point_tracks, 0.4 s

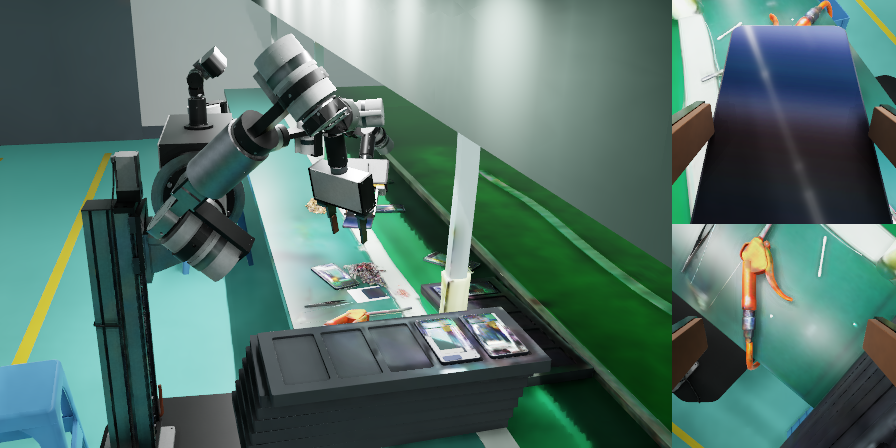R 30 19 1648, 14 81 57, 78 27 -57, 74. L 67 -36 2057, -12 86 -49, -99 -5 14, 73. Camera 878, 0 -94 -34
0: (342.2, 187.9, 1.580)
1: (333.2, 227.0, 1.675)
2: (366.0, 238.4, 1.621)
10: (364.1, 175.7, 2.116)
11: (343.5, 210.3, 2.064)
12: (376.4, 212.0, 2.050)

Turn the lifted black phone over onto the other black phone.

0: (343.2, 188.8, 1.587)
1: (333.7, 226.9, 1.683)
2: (366.3, 239.0, 1.630)
10: (364.0, 175.7, 2.116)
11: (346.1, 210.4, 2.062)
12: (373.6, 211.8, 2.051)
